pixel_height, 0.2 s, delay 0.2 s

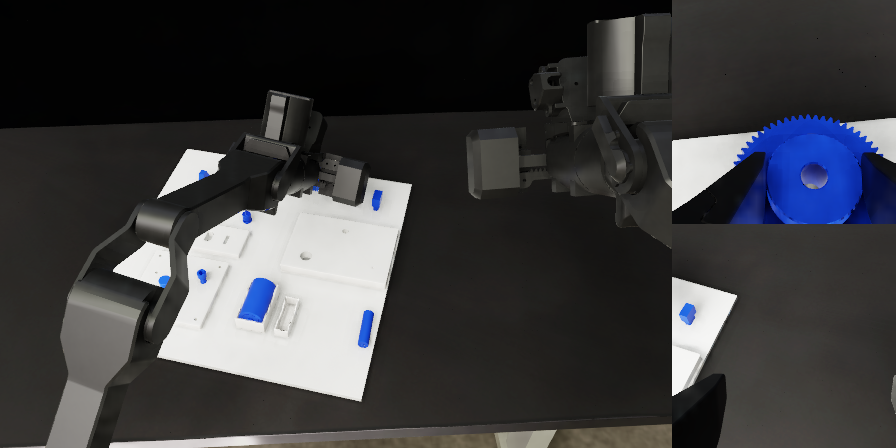R 207 433 494, -5 64 77, 100 -2 8, 58. L -32 656 726, 28 60 75, 94 0 -35, 31. Camera 716, -1 73 68, 100 1 0

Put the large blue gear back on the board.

R544156284500500500501 L346176039500506500496
